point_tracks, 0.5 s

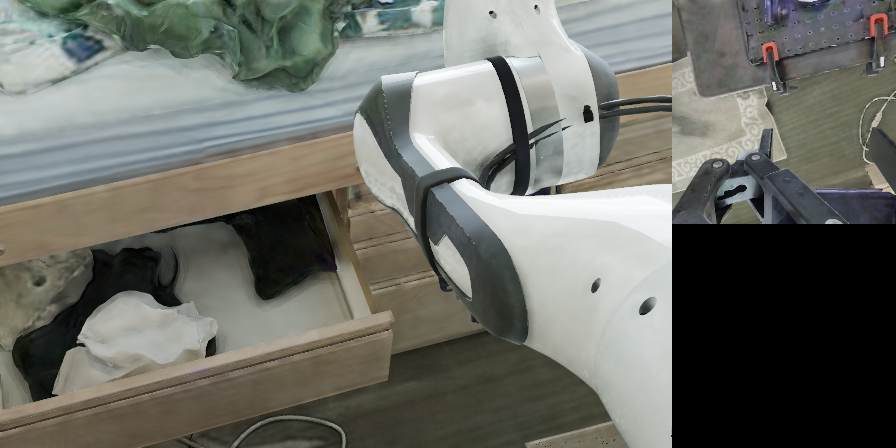R 175 86 818, 16 81 57, -97 4 22, 70. Camera 661, 0 -63 -78
0: (509.2, 212.2, 0.750)
1: (562.2, 311.1, 0.808)
2: (468.7, 313.1, 0.828)

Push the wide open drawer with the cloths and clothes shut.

0: (393.6, 259.9, 0.879)
1: (392.0, 353.9, 0.934)
2: (371.9, 348.0, 0.940)
